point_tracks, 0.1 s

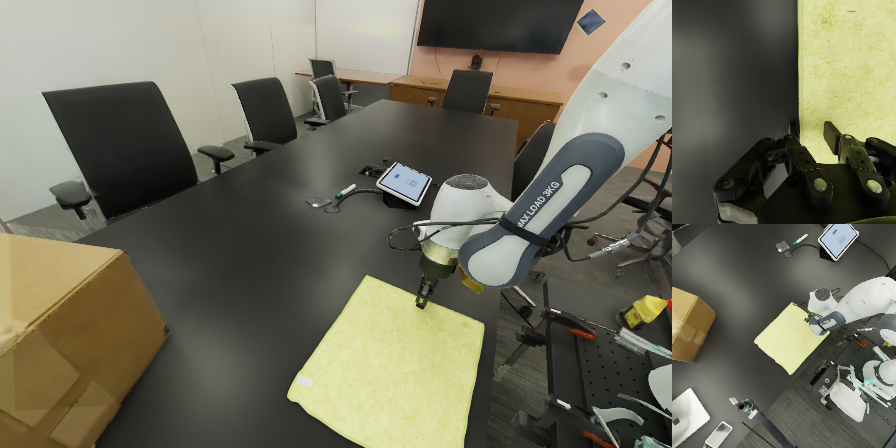R 226 194 702, -4 80 60, -53 49 -69, 34. Camera 579, 3 -81 -59
0: (435.0, 266.4, 0.630)
1: (426.2, 292.0, 0.720)
2: (419.7, 306.3, 0.683)

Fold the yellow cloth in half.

0: (435.6, 267.0, 0.631)
1: (425.1, 296.8, 0.710)
2: (422.7, 302.0, 0.696)
